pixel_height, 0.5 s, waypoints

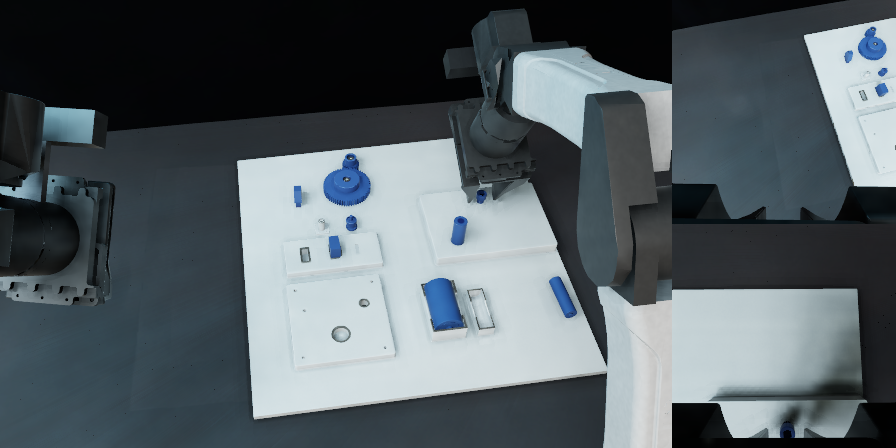R 173 669 618, -5 90 43, 99 -1 13, 30. L -232 530 378, 7 79 61, 99 0 -11, 30. Camera 708, -1 76 65, 100 2 0

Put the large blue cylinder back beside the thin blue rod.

R489163115502476496499 L088291178500500500499
